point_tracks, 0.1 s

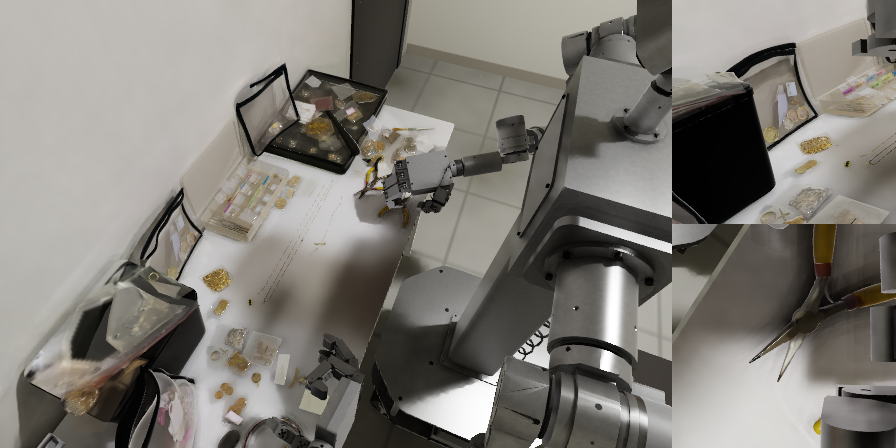R 197 -57 1172, -5 56 83, 91 37 -20, 32, tips -59 -70 134, -67 -111 133, -41 -123 129, -6 -90 63. L -72 294 782, -86 -9 50, 39 -75 53, 129, tips -62 47 147, -94 191 126, -74 219 119, -11 105 32. Camera 954, 0 -59 -81
0: (418.3, 173.7, 1.073)
1: (400.2, 199.4, 1.178)
2: (418.4, 206.3, 1.167)
3: (-0.059, -0.070, 0.134)
4: (-0.067, -0.111, 0.133)
5: (-0.041, -0.123, 0.129)
6: (-0.006, -0.090, 0.063)
10: (355.1, 407.8, 0.722)
11: (313.6, 349.8, 0.822)
12: (277.0, 428.9, 0.743)
13: (-0.062, 0.047, 0.147)
14: (-0.094, 0.191, 0.126)
15: (-0.074, 0.219, 0.119)
16: (-0.011, 0.105, 0.032)

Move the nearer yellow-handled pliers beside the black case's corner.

0: (412.5, 176.3, 1.065)
1: (389.0, 197.1, 1.178)
2: (419.5, 213.4, 1.152)
3: (-0.059, -0.054, 0.144)
4: (-0.078, -0.131, 0.143)
5: (-0.054, -0.149, 0.141)
6: (-0.006, -0.090, 0.064)
10: (356.3, 407.1, 0.723)
11: (314.6, 349.3, 0.822)
12: (278.2, 428.3, 0.743)
14: (-0.095, 0.192, 0.126)
